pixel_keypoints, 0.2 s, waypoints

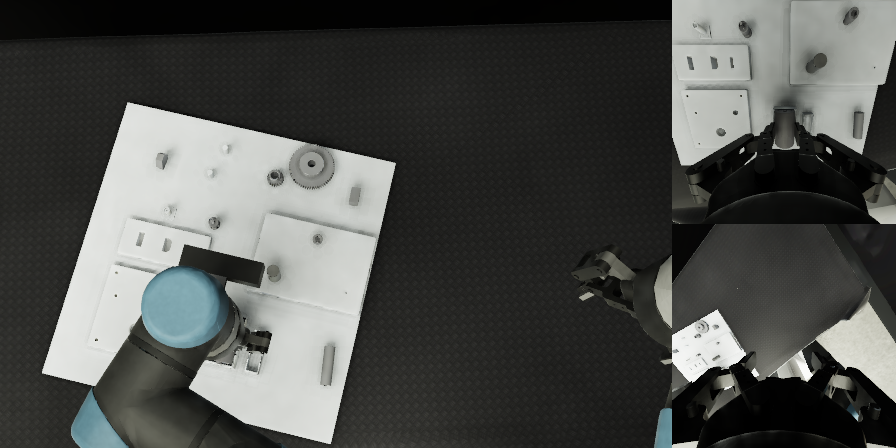R 274 91 782, -2 24 97, 77 62 -14, 85. L -141 142 1050, 0 24 97, 97 23 -5, 30. Camera 1099, 0 -24 -97

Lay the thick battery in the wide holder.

L375652500410678500366661500
